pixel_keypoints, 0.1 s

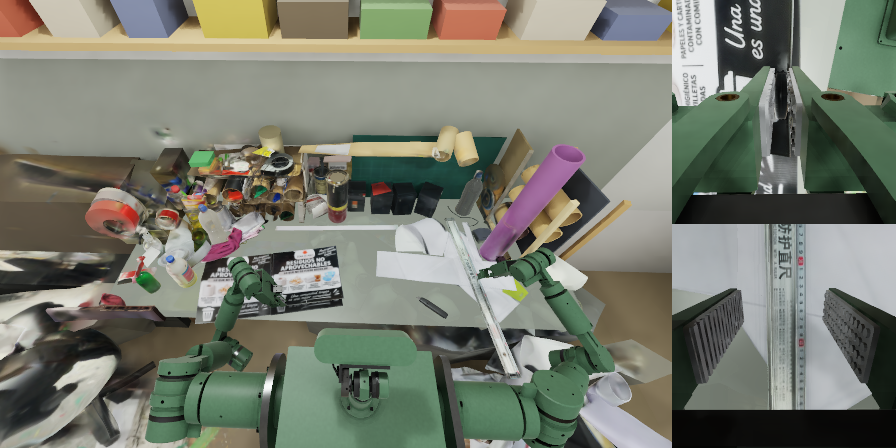R 616 211 1197, -1 33 94, 100 -6 3, 54. L -215 314 1175, 25 54 80, 13 80 -59, 8. Camera 1190, -1 -62 -79

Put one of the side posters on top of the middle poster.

R666569500640578500660576500 L435609520448628520448622514
